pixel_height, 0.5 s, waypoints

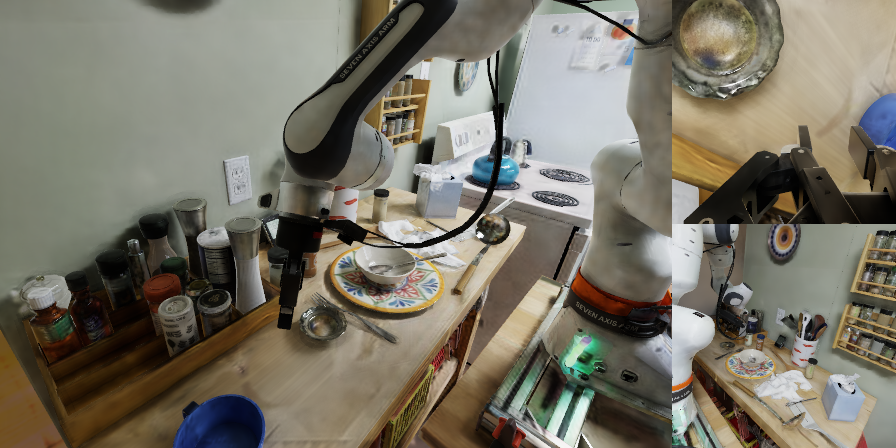R -67 379 409, -12 89 -43, 7 -42 -90, 35. Camera 468, 2 45 90, 100 -4 0

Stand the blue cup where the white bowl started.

R243353099523494487501
